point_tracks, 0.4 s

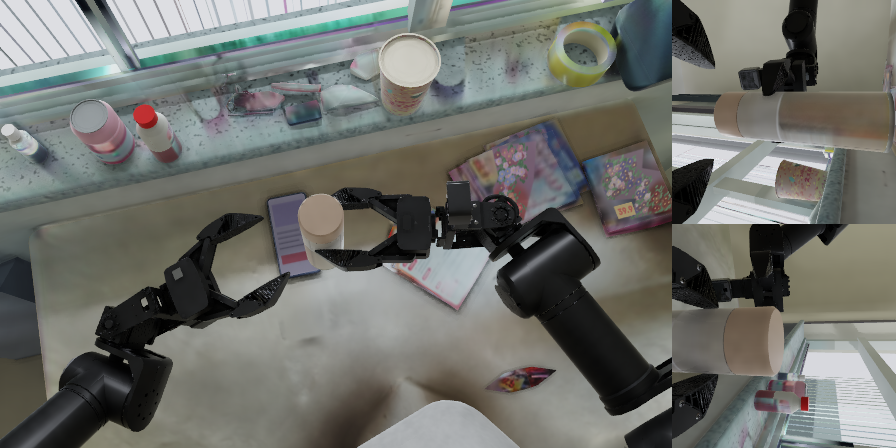R -24 8 836, -99 2 13, 3 -95 30, 63. L -81 27 790, 87 -49 -10, -44 -85 31, 87. Camera 1021, 0 -30 -95
0: (401.4, 228.5, 0.820)
1: (318.7, 256.9, 0.823)
2: (320.6, 203.1, 0.848)
10: (205.6, 283.9, 0.802)
11: (263.0, 211.2, 0.807)
12: (293.9, 276.5, 0.774)

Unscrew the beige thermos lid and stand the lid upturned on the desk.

0: (395.5, 230.1, 0.820)
1: (313.3, 255.3, 0.824)
2: (314.2, 210.1, 0.845)
10: (206.2, 283.4, 0.802)
11: (264.9, 211.6, 0.806)
12: (295.4, 277.7, 0.776)
